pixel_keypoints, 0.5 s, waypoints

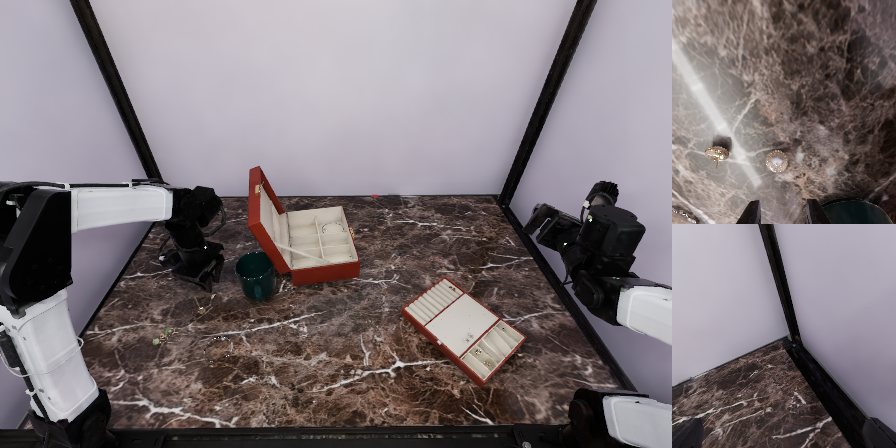R 466 -11 675, 31 -47 83, 90 41 -10, 96. L -293 139 762, 6 75 66, 31 -64 70, 28. Camera 652, 0 -76 -65

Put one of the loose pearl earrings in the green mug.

R741538500 L361543517380587510370607516
